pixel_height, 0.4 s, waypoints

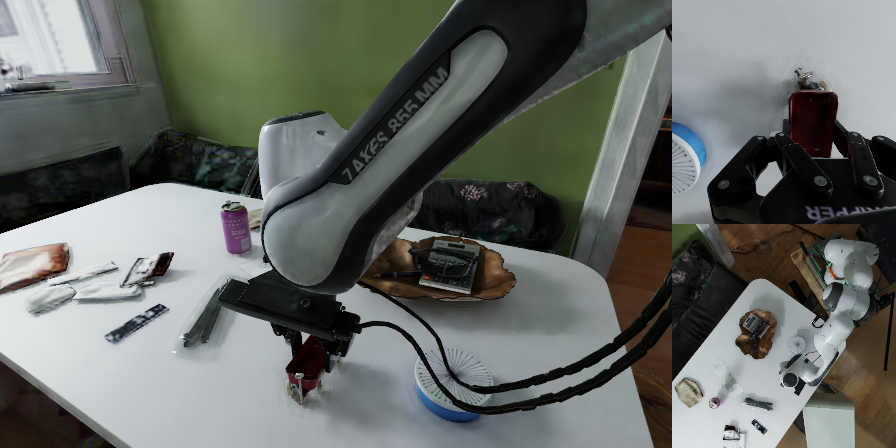R -46 395 376, 0 100 0, -91 0 42, 50. Camera 431, -1 43 90, 100 3 0

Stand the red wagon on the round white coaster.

R312329093500500499459
